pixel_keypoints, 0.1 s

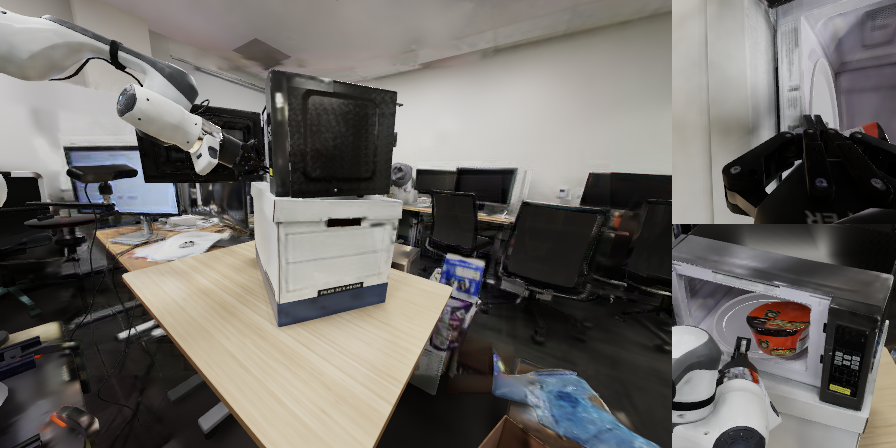R -220 -172 724, 58 21 79, 45 -89 -9, 5. Camera 388, 5 -97 -24

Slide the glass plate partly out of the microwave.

R395392498429422497431415498
